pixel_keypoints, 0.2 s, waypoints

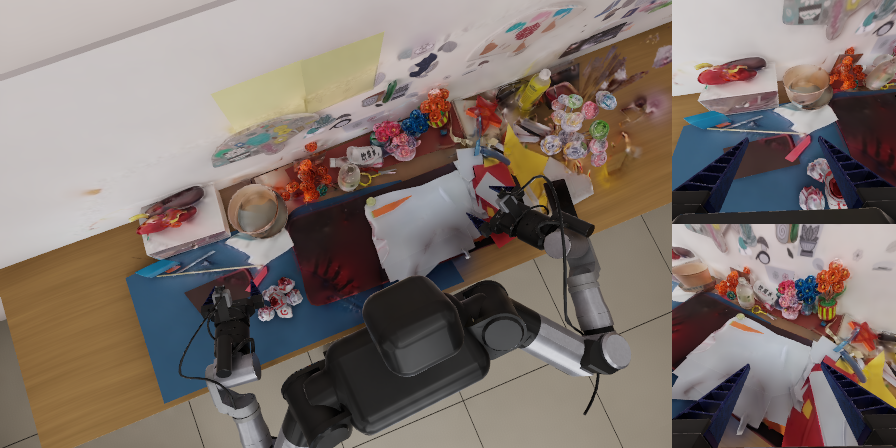R 421 -67 1350, -59 -45 67, 67 -74 10, 103. L -292 175 1315, -16 -68 71, 98 -19 4, 103. Camera 1488, 0 -17 -99

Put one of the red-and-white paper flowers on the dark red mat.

L399646500422589501379599501
